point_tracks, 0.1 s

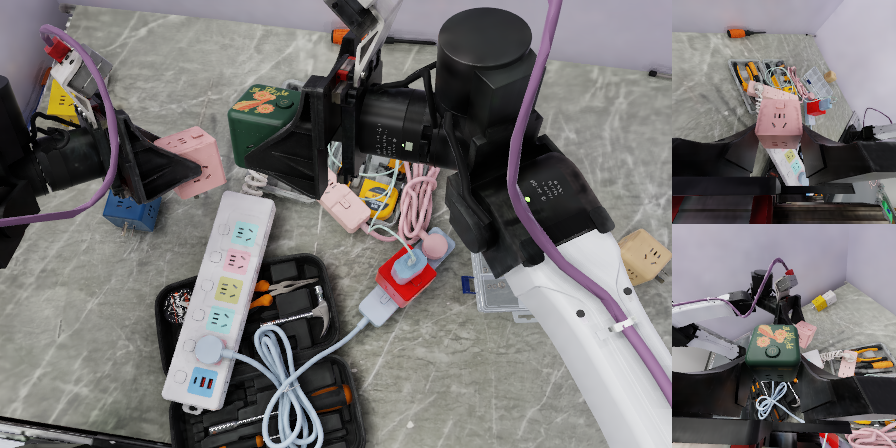R -57 -79 473, -94 -21 26, 33 -64 69, 58. L -189 -81 630, 81 -36 47, 59 42 -70, 60. Camera 787, 0 -30 -95
0: (402.4, 161.1, 0.442)
1: (253.8, 160.7, 0.446)
2: (289.9, 115.4, 0.500)
10: (75.5, 189.4, 0.574)
11: (192.4, 168.2, 0.602)
12: (167.3, 146.6, 0.658)

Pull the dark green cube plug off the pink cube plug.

0: (402.9, 162.4, 0.460)
1: (266.5, 143.2, 0.475)
2: (300.4, 121.8, 0.525)
10: (53.6, 176.7, 0.567)
11: (168.5, 153.3, 0.620)
12: (142.8, 141.8, 0.661)
